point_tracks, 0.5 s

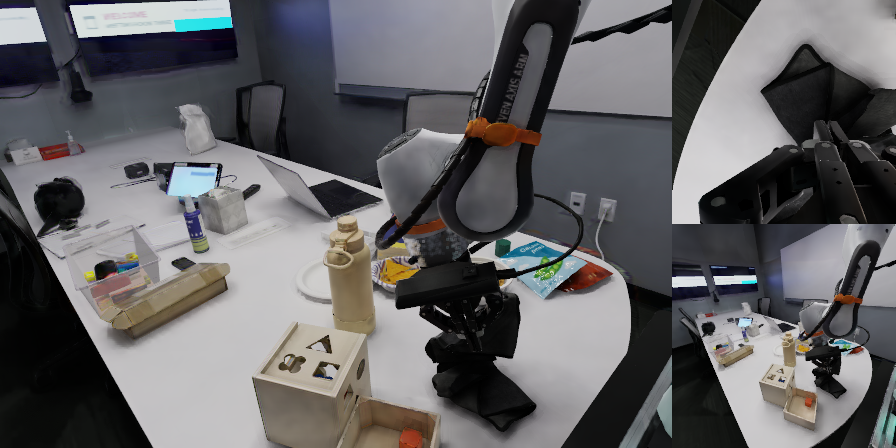R 220 188 663, 39 87 30, -87 25 41, 5. Camera 604, -10 -90 -42
0: (450.6, 279.4, 0.627)
1: (482.2, 340.8, 0.658)
2: (466.2, 343.0, 0.668)

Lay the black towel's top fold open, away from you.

0: (436.7, 271.1, 0.653)
1: (466.4, 330.8, 0.684)
2: (454.3, 332.6, 0.692)
